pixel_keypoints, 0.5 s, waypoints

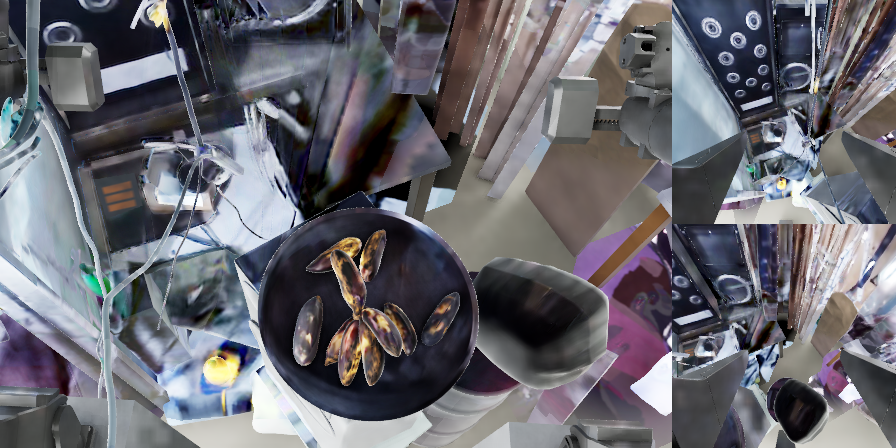R 299 -133 658, 3 -38 92, 100 3 -2, 86. L -320 -172 656, 2 -43 90, 100 2 -1, 86. Camera 810, 0 -46 -89

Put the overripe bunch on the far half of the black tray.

R761461531648423505732427549
